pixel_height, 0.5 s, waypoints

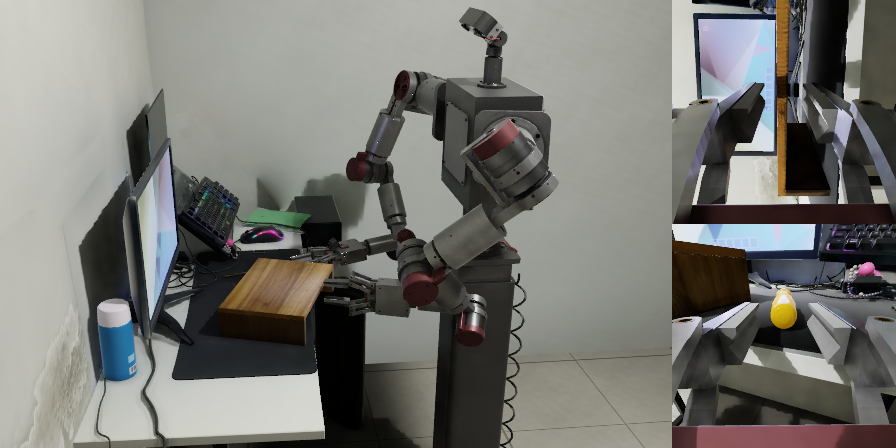R -110 840 1972, -92 6 -39, -39 0 92, 42. L -17 787 1670, -98 0 22, 0 100 0, 34. Camera 856, 0 34 94, 100 0 0

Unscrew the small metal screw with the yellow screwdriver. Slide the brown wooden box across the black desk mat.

R281267012500500500499 L308289071501499500501
